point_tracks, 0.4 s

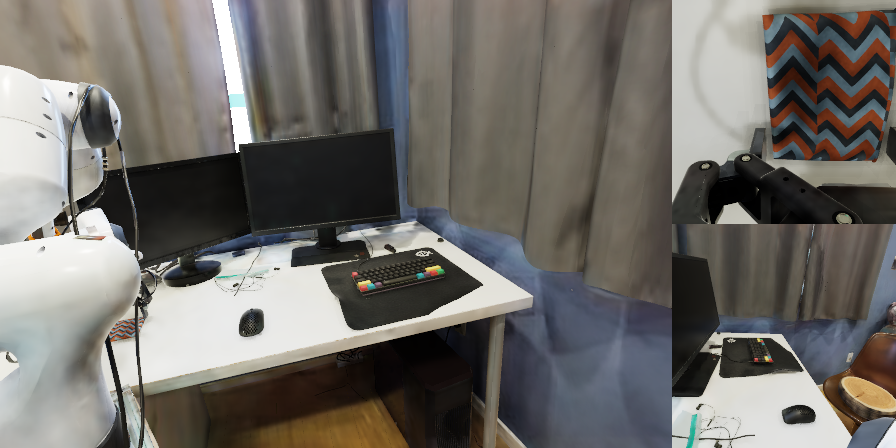R -612 289 972, 14 93 33, -96 21 -18, 88. Camera 533, -9 -94 -32
0: (115.0, 286.1, 0.932)
1: (149.2, 316.4, 0.982)
2: (110.1, 326.1, 0.962)

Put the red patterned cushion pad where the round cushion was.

0: (115.2, 285.8, 0.930)
1: (149.6, 316.1, 0.980)
2: (110.4, 325.9, 0.960)
